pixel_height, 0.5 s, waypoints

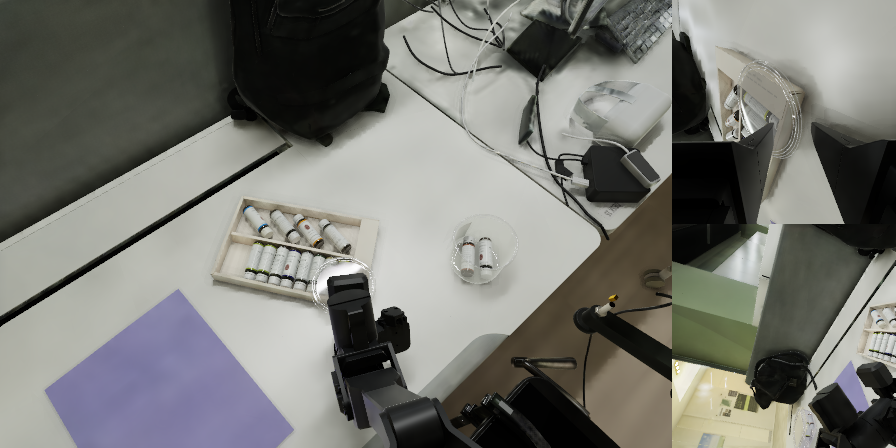R 19 734 266, -9 71 69, 9 70 -71, 35. Camera 772, 0 85 52, 100 0 0

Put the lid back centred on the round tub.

R345304037505500500501
